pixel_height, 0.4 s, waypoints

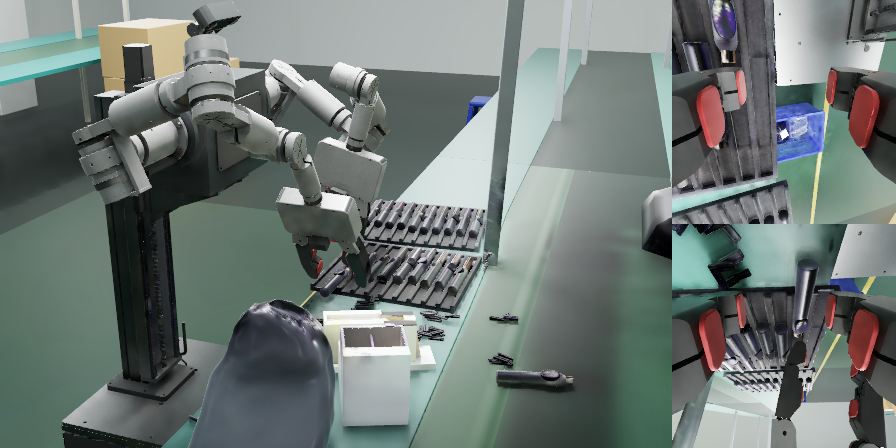R 8 785 1797, 20 84 50, -92 -2 39, 106. L -24 784 1963, -24 97 8, -88 -25 39, 106. Camera 852, 0 34 94, 100 0 0

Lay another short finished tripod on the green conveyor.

R329271070501493500500 L327248067500500500500
